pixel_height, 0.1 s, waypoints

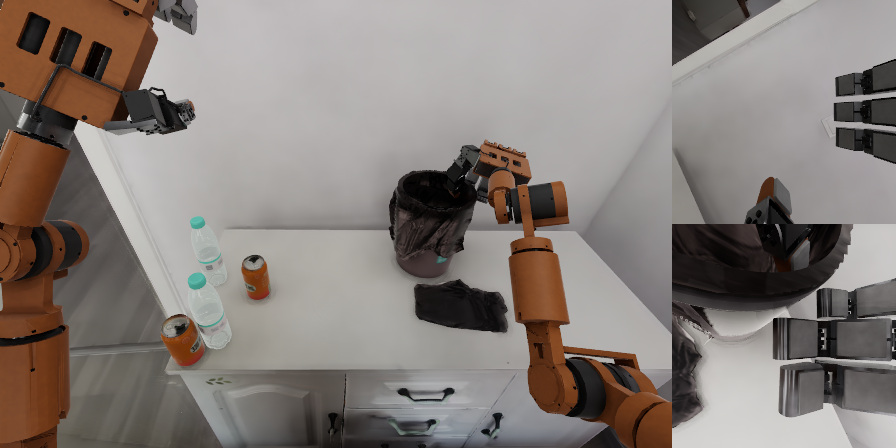R 348 482 750, -38 93 -2, -89 -37 -26, 0, tips -134 -57 127, -131 -87 104, -68 -78 90, -48 -102 76. L -242 125 499, -14 65 75, -43 -72 54, 90, tips -133 48 137, -182 150 125, -157 179 124, -129 202 113. Base. Head -8 38. Camera 695, 0 62 79, 100 -1 0

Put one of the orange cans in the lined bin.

R453193212499492499500t501501501i500500501m500500500 L170080569500500500499t500500500i499501500m500500500r501499500 B500500500 E501496
